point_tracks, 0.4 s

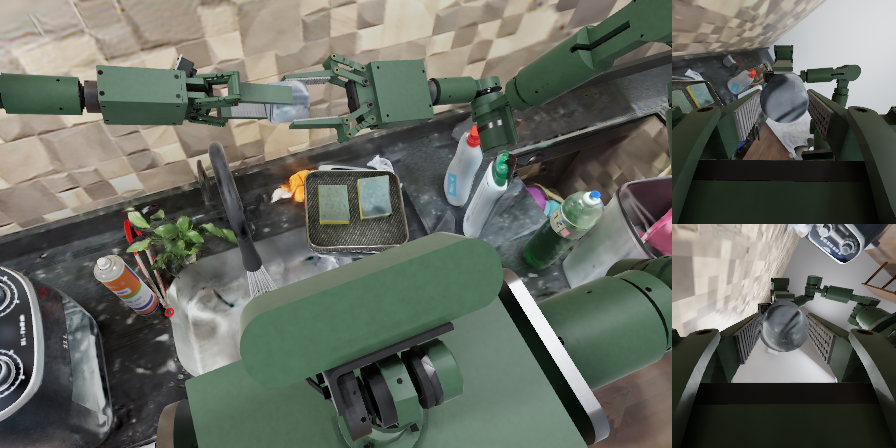R -57 -169 632, -90 17 -40, 19 98 -1, 53. L -81 -164 619, 91 -7 40, 39 -8 -92, 53. Base. Camera 1031, 0 -50 -87
0: (369.9, 96.7, 0.680)
1: (289.7, 76.3, 0.632)
2: (299.9, 128.0, 0.632)
10: (184.4, 100.0, 0.572)
11: (284.4, 94.1, 0.586)
12: (269.7, 111.5, 0.653)
base: (0.000, 0.000, 0.000)

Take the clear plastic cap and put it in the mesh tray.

0: (369.8, 96.7, 0.680)
1: (290.3, 79.5, 0.632)
2: (299.2, 124.7, 0.632)
10: (184.6, 100.0, 0.572)
11: (287.7, 90.6, 0.574)
12: (267.5, 114.5, 0.665)
